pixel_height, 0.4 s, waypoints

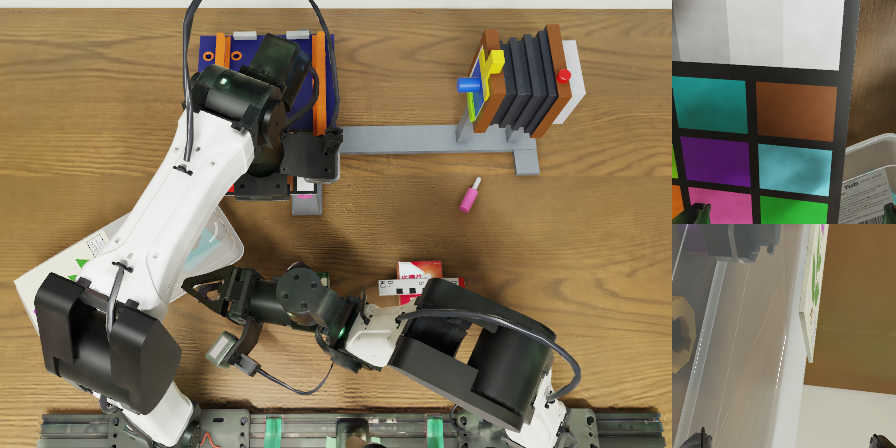R -188 776 171, -97 16 20, -16 -99 2, 46. L -90 708 318, -1 99 17, 2 17 -99, 49. Camera 890, 1 94 33, 100 -1 0

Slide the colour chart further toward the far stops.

R197291114500500500501 L267174182500500500501
